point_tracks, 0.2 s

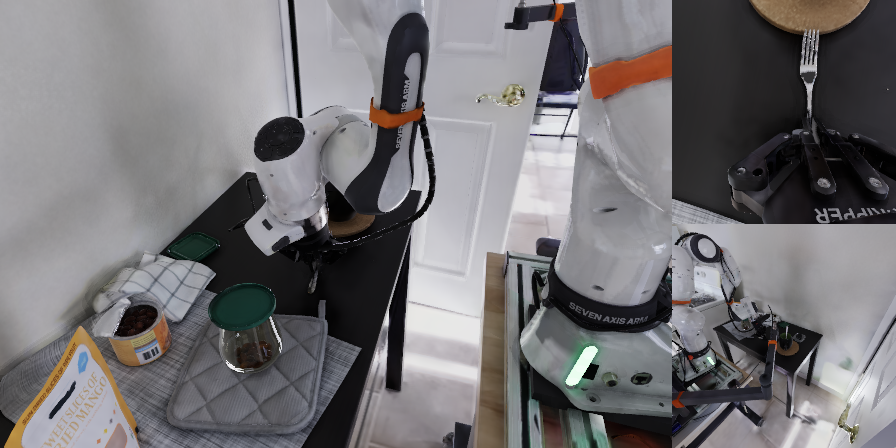R -38 79 837, 9 55 83, 99 6 -15, 7. Camera 541, -4 -84 -54
0: (307.1, 231.7, 0.738)
1: (309.7, 264.6, 0.839)
2: (323.3, 265.6, 0.835)

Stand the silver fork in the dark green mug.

0: (306.6, 220.7, 0.730)
1: (310.8, 255.7, 0.830)
2: (321.1, 256.5, 0.827)
